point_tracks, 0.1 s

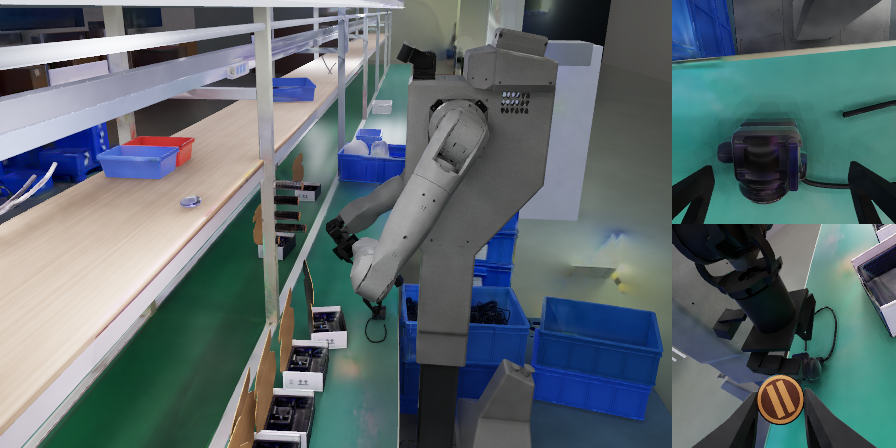R 72 132 2149, 34 52 -79, -79 61 6, 28. L 145 287 2052, 21 93 29, -18 33 -93, 82. Camera 1019, 0 -94 -34
0: (344.4, 242.3, 2.243)
1: (361.1, 256.3, 2.147)
2: (350.6, 264.3, 2.150)
10: (371.1, 275.2, 2.017)
11: (375.9, 313.6, 2.005)
12: (379.5, 300.1, 2.099)

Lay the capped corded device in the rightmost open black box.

0: (343.8, 242.0, 2.244)
1: (360.0, 256.3, 2.148)
2: (350.6, 263.5, 2.151)
10: (371.6, 277.4, 2.021)
11: (376.3, 315.7, 2.009)
12: (379.8, 302.0, 2.104)
